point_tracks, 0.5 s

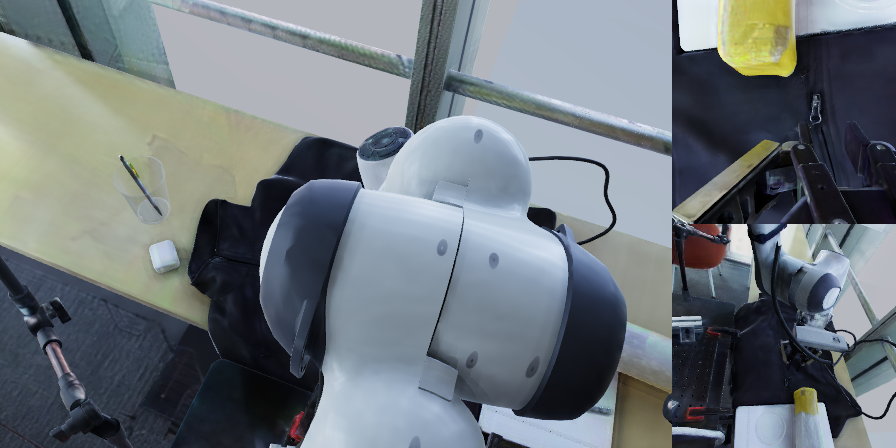R 174 113 1041, 33 62 71, -43 77 -48, 30. Camera 1036, 0 -53 -85
0: (427.1, 250.1, 0.956)
1: (450.2, 282.2, 1.053)
2: (439.3, 307.9, 1.029)

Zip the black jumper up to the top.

0: (445.6, 276.4, 0.993)
1: (458.2, 302.9, 1.097)
2: (448.0, 328.3, 1.073)
